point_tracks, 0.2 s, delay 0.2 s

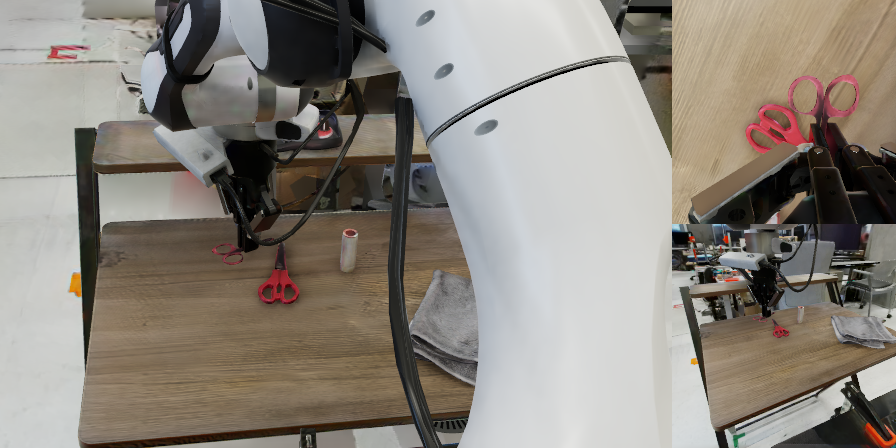R -118 22 1114, -5 85 53, -58 -45 68, 7. Camera 704, 5 -84 -54
0: (247.6, 161.5, 1.051)
1: (253.6, 245.5, 1.105)
2: (243.2, 236.0, 1.123)

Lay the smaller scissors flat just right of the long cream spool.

0: (293.8, 146.2, 1.056)
1: (297.6, 228.4, 1.114)
2: (287.3, 222.6, 1.126)
